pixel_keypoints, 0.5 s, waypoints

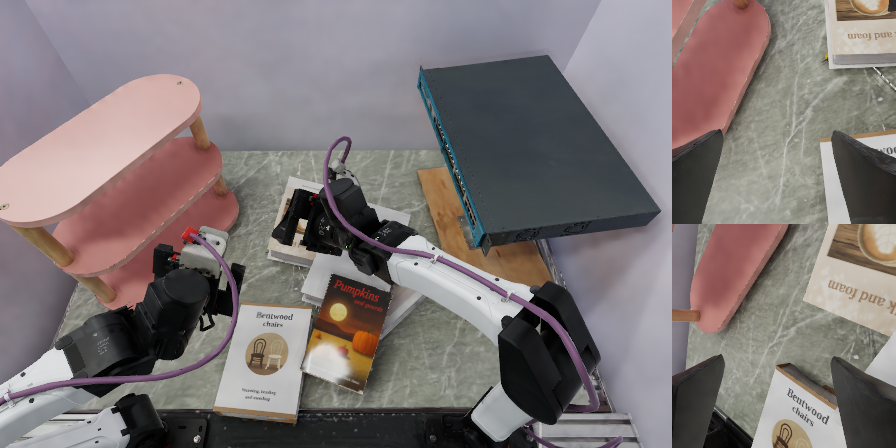R -79 21 775, -60 -19 78, 75 20 63, 79. L -224 86 696, 5 -52 85, 96 27 10, 83. Camera 844, -1 -57 -82

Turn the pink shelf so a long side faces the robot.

R472499555416463520442488522 L353630550388562548337541512
